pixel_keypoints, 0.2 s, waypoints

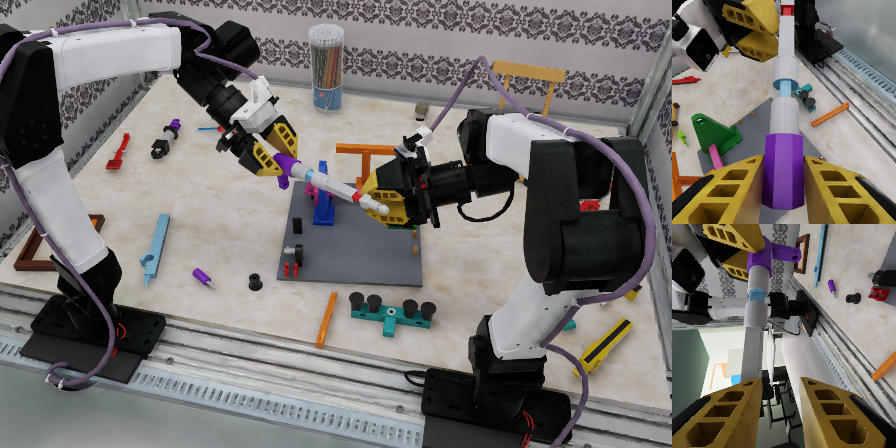R 47 -31 805, -96 21 16, 26 65 71, 25. L -78 -92 864, 71 70 11, -63 69 -36, 26. Camera 755, -1 -71 -70

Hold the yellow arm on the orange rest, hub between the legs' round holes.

R622440497534450497541484496 L372288475429380488437367476
